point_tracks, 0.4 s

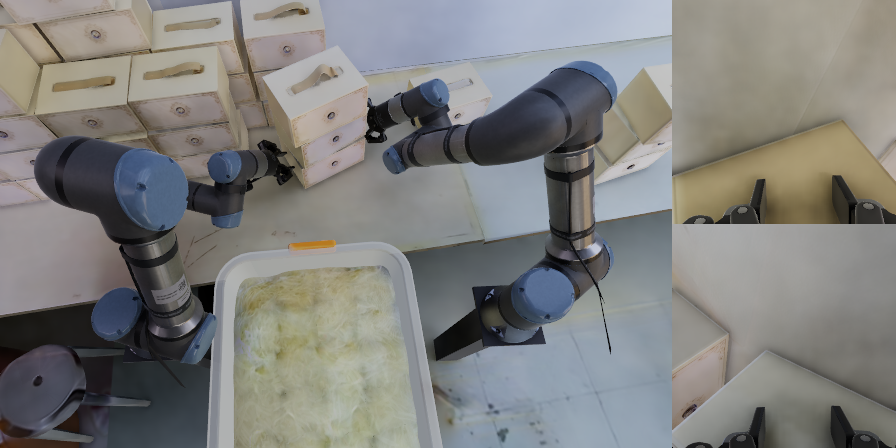R 63 -303 1258, -66 14 74, 42 88 21, 49. L -151 -193 1212, 38 -19 90, -48 -88 2, 48. Camera 1076, -2 -42 -91
0: (383.7, 116.7, 1.170)
1: (351.1, 119.3, 1.251)
2: (359.8, 139.3, 1.265)
10: (265.8, 163.3, 1.104)
11: (281.8, 151.8, 1.213)
12: (292.3, 171.0, 1.212)

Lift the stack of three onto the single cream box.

0: (383.9, 109.4, 1.138)
1: (350.4, 112.7, 1.219)
2: (359.3, 133.2, 1.233)
10: (264.2, 156.0, 1.074)
11: (280.9, 144.9, 1.183)
12: (291.5, 164.8, 1.182)
